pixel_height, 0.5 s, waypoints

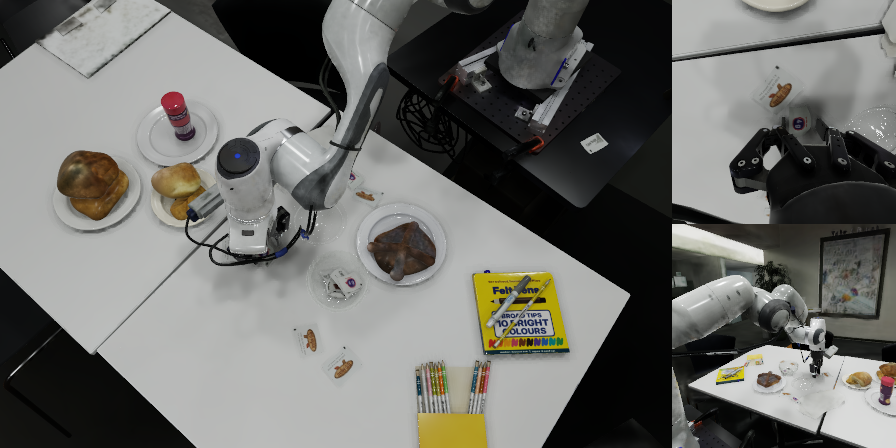R -148 1028 464, 0 100 0, 73 0 68, 57. Camera 1037, 0 89 46, 100 0 0

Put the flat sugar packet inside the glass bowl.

R265250006500500500457
